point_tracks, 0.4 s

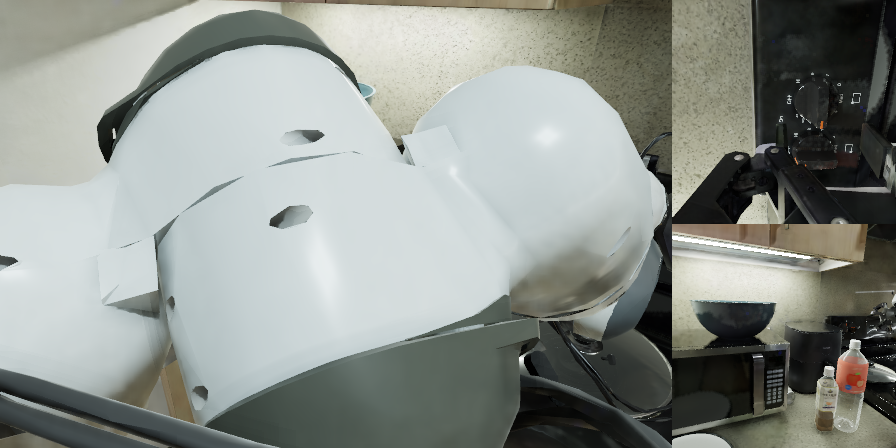R 435 -24 668, 61 -1 79, -22 96 19, 57. Camera 618, 0 -89 -46
0: (626.2, 206.2, 0.573)
1: (644.7, 182.1, 0.661)
2: (626.4, 232.9, 0.675)

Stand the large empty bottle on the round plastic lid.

0: (619.2, 200.3, 0.550)
1: (639.0, 175.2, 0.638)
2: (620.0, 230.1, 0.653)
